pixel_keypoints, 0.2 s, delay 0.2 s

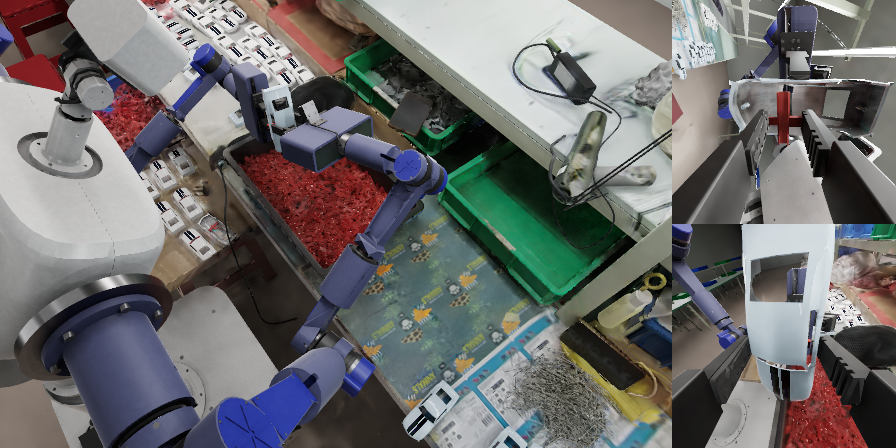R -91 -191 872, -72 -36 59, 68 -51 53, 49. L -120 -205 912, 50 52 -69, -10 -76 -64, 24. Camera 1023, 1 -51 -86

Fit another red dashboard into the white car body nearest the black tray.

R498374499441359502464341495 L418317500438335503442359497
